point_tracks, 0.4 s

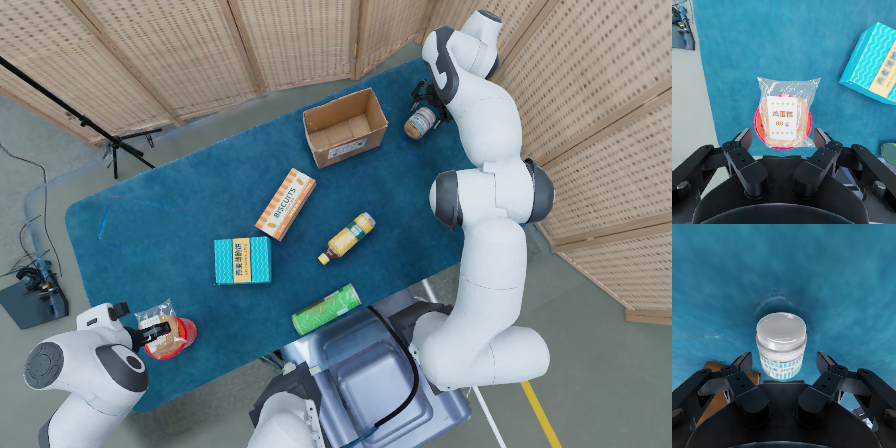R 283 -340 1119, -28 50 82, 75 64 -14, 85. L -463 282 870, -1 19 98, 90 -42 9, 85. Camera 1101, 0 -19 -98
0: (444.6, 86.4, 1.021)
1: (411.8, 107.6, 1.127)
2: (437.7, 127.4, 1.112)
10: (121.2, 344.8, 0.752)
11: (169.6, 328.0, 0.875)
12: (129.4, 347.0, 0.865)

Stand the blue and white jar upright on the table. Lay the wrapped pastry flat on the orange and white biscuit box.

0: (437.8, 95.8, 1.051)
1: (406.2, 115.0, 1.156)
2: (431.1, 134.6, 1.143)
10: (130.3, 342.1, 0.790)
11: (176.2, 327.1, 0.912)
12: (137.6, 344.1, 0.904)
